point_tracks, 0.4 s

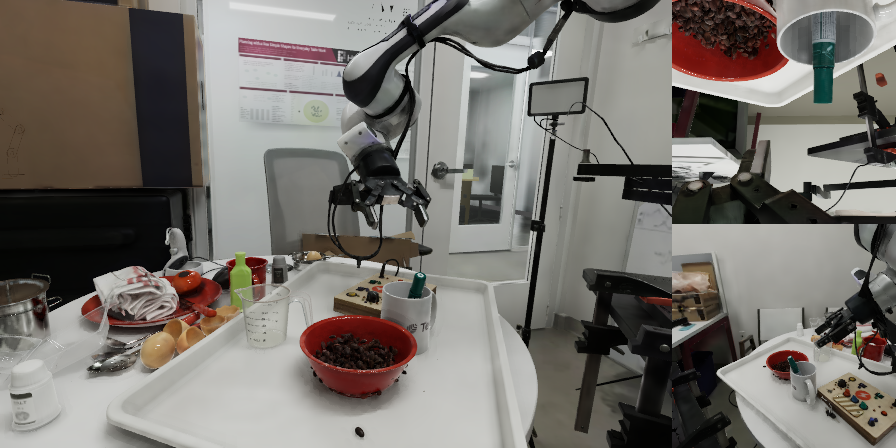R 110 3 610, 19 75 -63, 97 -4 25, 83. Camera 315, 2 -98 -18
0: (381.7, 178.3, 0.686)
1: (372.5, 227.1, 0.598)
2: (428.4, 224.5, 0.623)

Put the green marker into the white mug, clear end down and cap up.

0: (384.1, 174.6, 0.680)
1: (374.5, 221.6, 0.589)
2: (431.5, 219.8, 0.614)
